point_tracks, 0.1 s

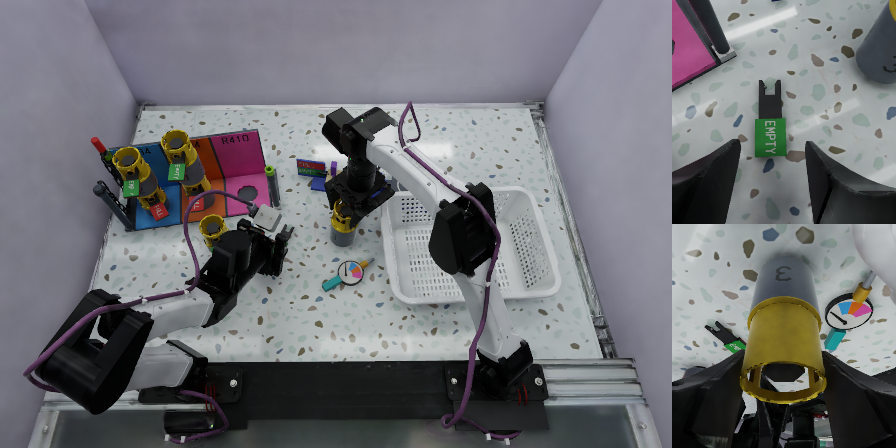R 21 -24 992, -2 49 87, 65 67 -36, 56. L -140 45 1013, 37 -50 79, 91 35 -20, 54. Camera 967, 0 -49 -87
0: (347.9, 181.8, 0.888)
1: (334.2, 201.9, 1.006)
2: (357.1, 224.7, 0.979)
10: (244.9, 275.9, 0.918)
11: (287.9, 250.5, 1.005)
12: (258.5, 238.4, 1.020)

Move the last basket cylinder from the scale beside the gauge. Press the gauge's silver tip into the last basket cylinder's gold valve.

0: (345.1, 184.6, 0.891)
1: (333.8, 206.9, 1.007)
2: (353.6, 224.7, 0.985)
10: (245.2, 276.7, 0.924)
11: (288.0, 251.4, 1.011)
12: (258.2, 239.3, 1.026)
